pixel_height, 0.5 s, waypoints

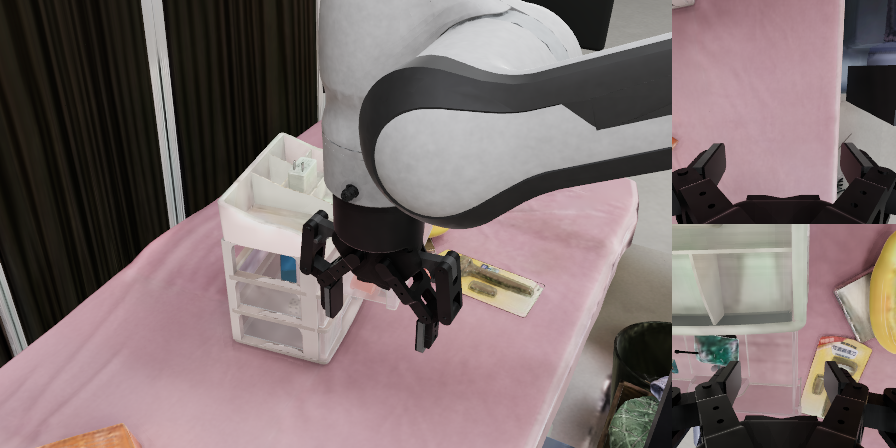R 76 543 919, 7 99 -16, 36 12 92, 62. L 34 451 493, 1 100 1, 86 -1 -51, 85. Camera 760, -1 57 82, 100 1 0

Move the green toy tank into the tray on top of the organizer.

R392217199518514507501 L378324309
